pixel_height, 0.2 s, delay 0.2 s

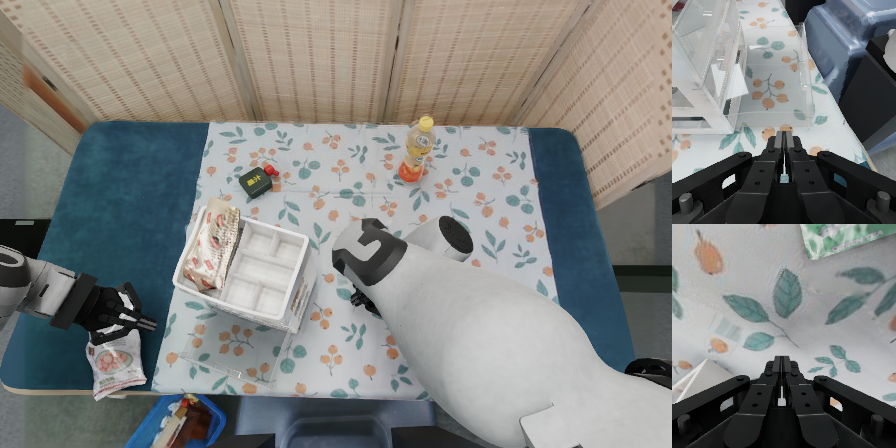R 41 814 173, -42 90 -11, 49 12 -87, 1. L -388 752 110, 67 71 -21, -30 0 -95, 2. Camera 869, -1 92 40, 100 1 0

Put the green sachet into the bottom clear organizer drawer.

R362292049503493496540 L146324117500500500498
